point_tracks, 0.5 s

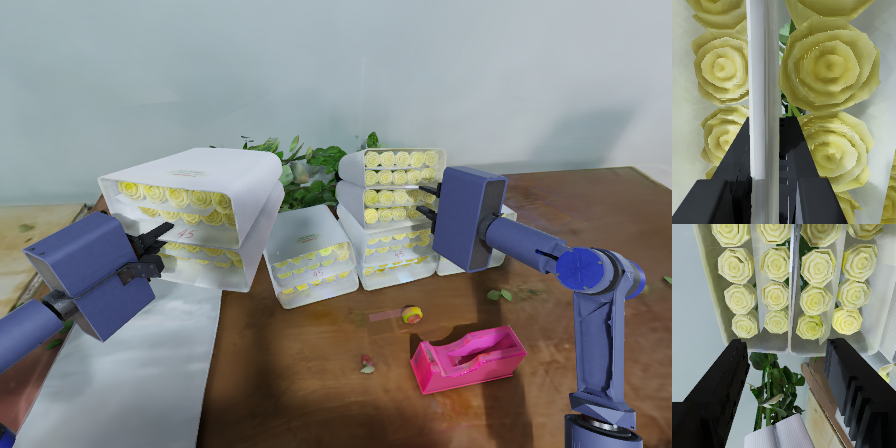R 166 -46 601, -39 -34 85, -3 93 36, 34. L -262 13 491, 41 -53 74, -2 81 59, 7. Base. Camera 674, 1 -74 -67
0: (472.8, 220.9, 0.498)
1: (426.5, 185.5, 0.591)
2: (422.8, 212.9, 0.611)
10: (88.8, 285.4, 0.402)
11: (168.1, 239.5, 0.499)
12: (162.8, 225.5, 0.483)
base: (0.000, 0.000, 0.000)

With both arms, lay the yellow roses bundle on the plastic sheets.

0: (492.1, 216.5, 0.514)
1: (445.0, 185.0, 0.611)
2: (440.9, 212.1, 0.628)
10: (-43.6, 326.5, 0.378)
11: (79.2, 280.5, 0.455)
12: (73.0, 270.6, 0.443)
base: (0.000, 0.000, 0.001)
